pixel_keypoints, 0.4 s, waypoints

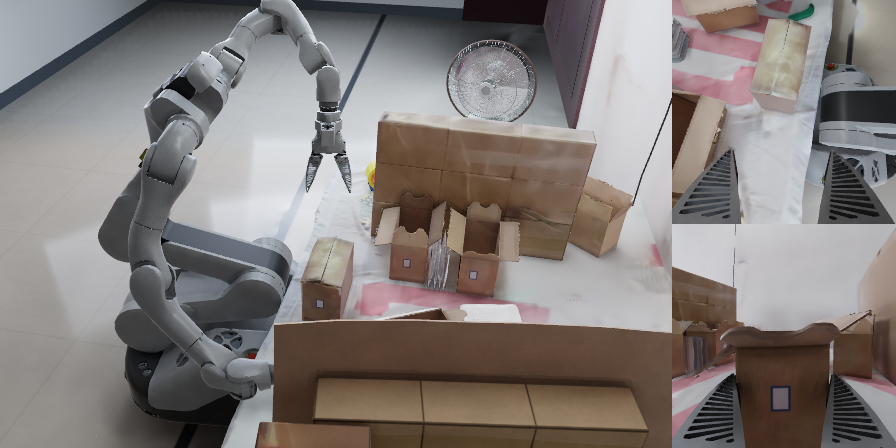R 96 327 1636, 97 -14 20, 24 55 -80, 117. L -23 -106 1987, 0 96 28, -100 -1 2, 119. Camera 1286, 0 -83 -56

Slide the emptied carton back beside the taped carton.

R502680527531639528551673554 L493391500469448500517449500
